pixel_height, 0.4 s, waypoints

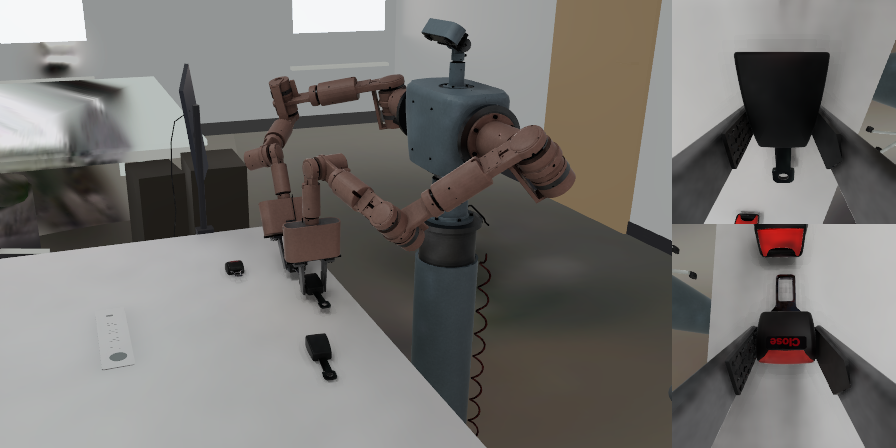R -116 812 1904, 17 86 -47, -94 1 -34, 51. L -60 823 1763, 1 100 -1, 94 -1 34, 49. Camera 850, 0 34 94, 100 0 0

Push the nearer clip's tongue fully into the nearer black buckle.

R296264037499499500459 L313287026500500500456
